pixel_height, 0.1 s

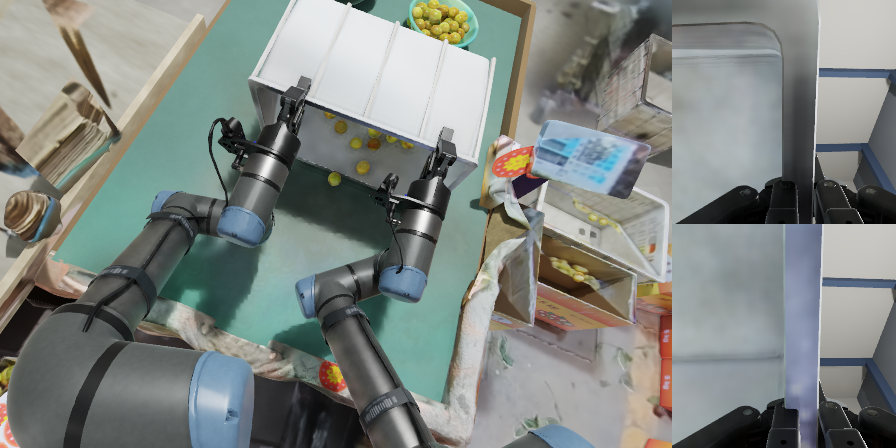R 302 538 399, 31 -12 94, -7 -99 -10, 9. L 30 546 486, 31 -12 94, -7 -99 -11, 9. Camera 858, 15 92 35, 99 -16 0

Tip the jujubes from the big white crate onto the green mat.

R444138318504500498492 L303087310504500498491
